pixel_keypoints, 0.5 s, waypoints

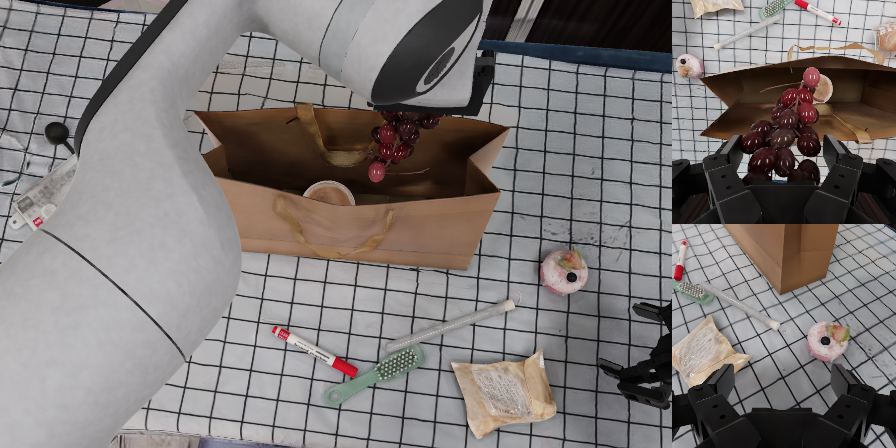R 384 152 950, -53 -17 83, 61 -76 24, 85. L 83 -131 761, 0 30 96, -100 -7 2, 70. Camera 1095, 0 -29 -96

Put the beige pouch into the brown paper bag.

R844699571755764524746650529 L590232500553318500600324501
